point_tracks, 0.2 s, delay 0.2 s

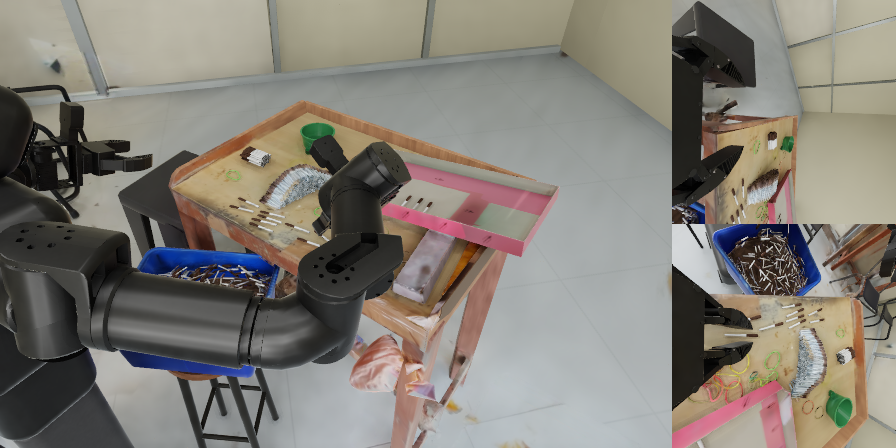R -25 3 1020, -39 36 85, 73 -45 52, 22. L -459 -174 1138, 61 -23 76, 77 39 -51, 94. Camera 695, 0 -77 -64
0: (346.8, 203.8, 0.918)
1: (317.0, 229.9, 1.009)
2: (331.4, 221.2, 1.031)
10: (96.9, 158.2, 1.047)
11: (160.1, 159.7, 1.109)
12: (133.3, 145.0, 1.167)

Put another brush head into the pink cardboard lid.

0: (346.0, 211.7, 0.931)
1: (318.4, 235.8, 1.025)
2: (330.6, 229.1, 1.043)
